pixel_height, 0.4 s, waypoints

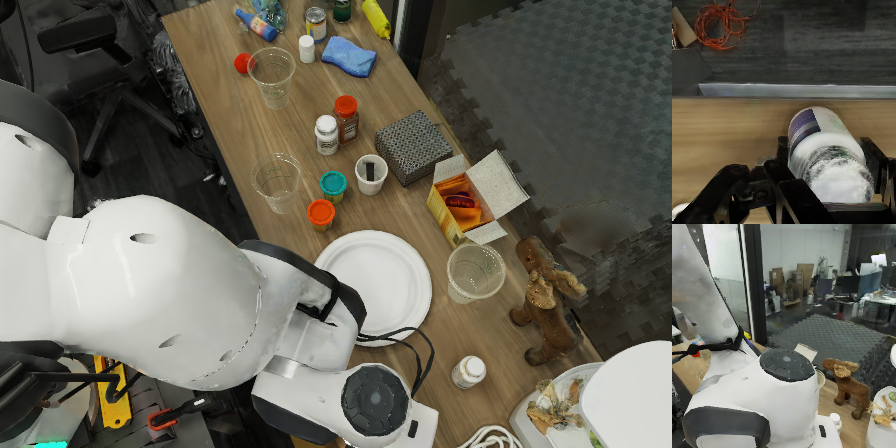R 42 906 67, 0 100 0, -43 0 90, 48. Camera 948, 0 91 42, 100 0 0

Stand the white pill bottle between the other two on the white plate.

R366411090500500500460
